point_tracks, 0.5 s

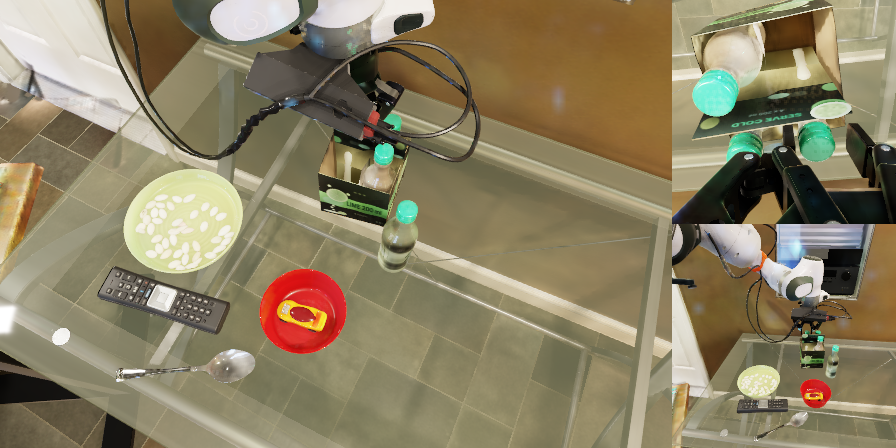R 23 -154 603, 10 28 95, -87 -45 22, 43. Camera 633, 0 -45 -89
0: (345.8, 56.8, 0.489)
1: (372.4, 122.1, 0.596)
2: (332.6, 104.2, 0.610)

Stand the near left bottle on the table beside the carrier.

0: (347.9, 59.1, 0.492)
1: (361.8, 117.4, 0.604)
2: (347.2, 110.8, 0.609)
